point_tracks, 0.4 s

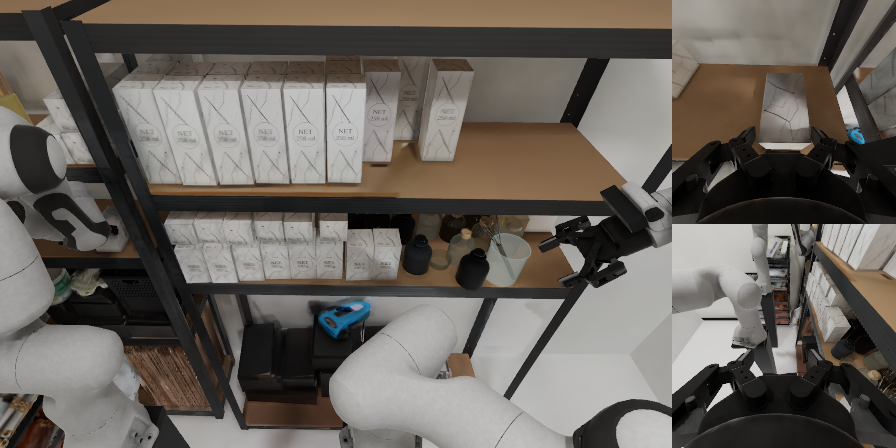R 424 79 740, -77 48 42, 1 -66 76, 85. L -728 24 1169, -1 13 99, 100 0 1, 85. Camera 869, 0 -75 -66
0: (618.7, 236.0, 0.690)
1: (564.4, 285.3, 0.701)
2: (541.4, 245.8, 0.780)
10: (74.7, 227.1, 1.050)
11: (117.9, 231.8, 1.169)
12: (83.9, 231.9, 1.168)

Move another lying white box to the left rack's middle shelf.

0: (618.7, 235.9, 0.690)
1: (564.4, 285.3, 0.701)
2: (541.4, 245.8, 0.780)
10: (52.2, 231.0, 0.986)
11: (101.5, 240.4, 1.100)
12: (66.4, 242.9, 1.103)
